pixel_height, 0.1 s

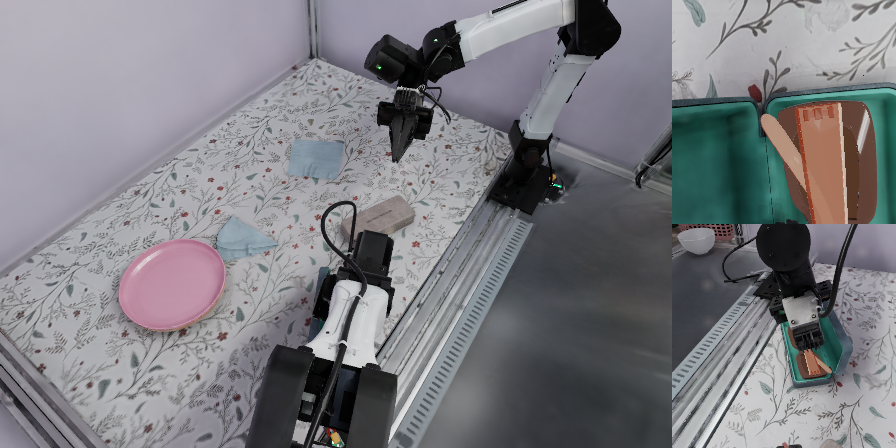R 112 502 553, -24 33 -91, -97 1 26, 3. L 1 671 329, -21 90 38, 93 31 -21, 0. Camera 714, 0 79 62, 100 0 0

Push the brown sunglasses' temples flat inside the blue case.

R396156212500500500501 L340313035501500500500
